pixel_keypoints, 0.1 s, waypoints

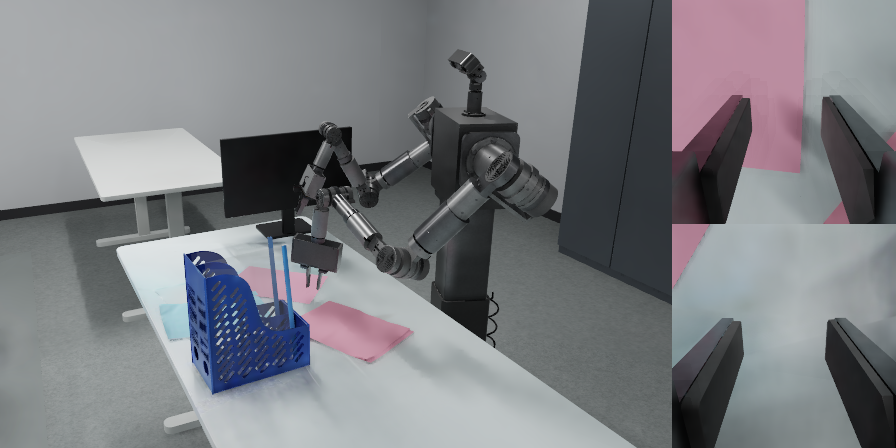R -134 -51 2280, -42 88 22, -20 -33 92, 31. L -72 192 2003, -11 90 43, 95 22 -22, 27. Camera 913, 0 -94 -34

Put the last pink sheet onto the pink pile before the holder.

R477435500464483498462475502 L481549506483601506473596505
